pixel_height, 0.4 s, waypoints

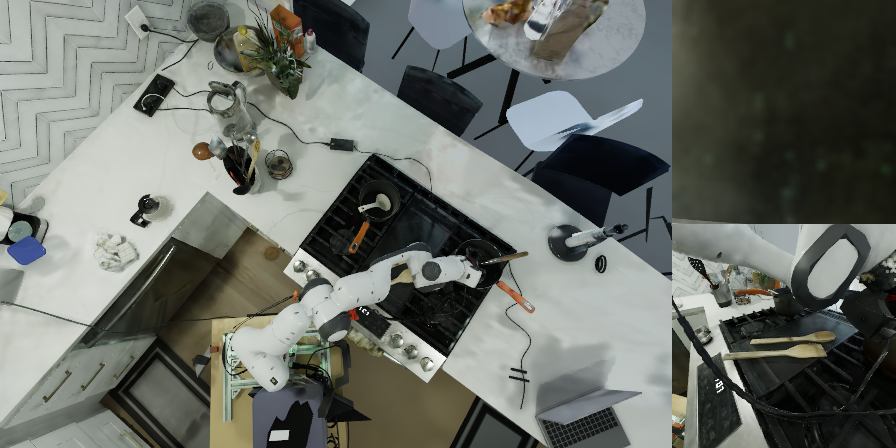R 590 1362 174, 78 61 14, -18 1 98, 43. Camera 1491, 0 97 24, 100 0 0

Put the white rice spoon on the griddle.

R480260191500498504499
